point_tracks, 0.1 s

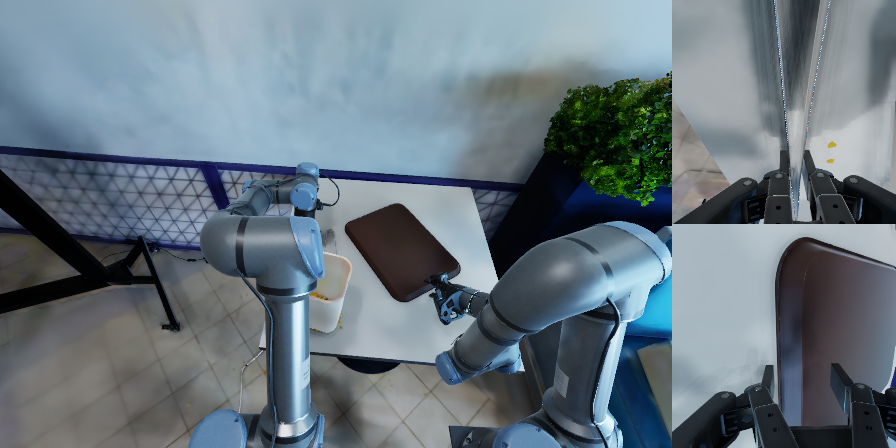R 319 215 1039, -35 -2 94, -33 -93 -15, 50. L -127 88 1158, -11 87 47, 96 22 -18, 13. Camera 1702, 1 -65 -76
0: (455.8, 296.3, 0.927)
1: (433.5, 296.9, 1.044)
2: (427.5, 278.3, 1.034)
10: (304.3, 219.2, 1.102)
11: (306.5, 248.4, 1.155)
12: (298.3, 246.3, 1.161)

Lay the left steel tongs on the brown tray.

0: (462.8, 294.1, 0.891)
1: (439.0, 295.3, 1.009)
2: (432.7, 275.6, 0.999)
10: (304.3, 219.2, 1.102)
11: (304.9, 248.0, 1.156)
12: (299.8, 246.7, 1.160)
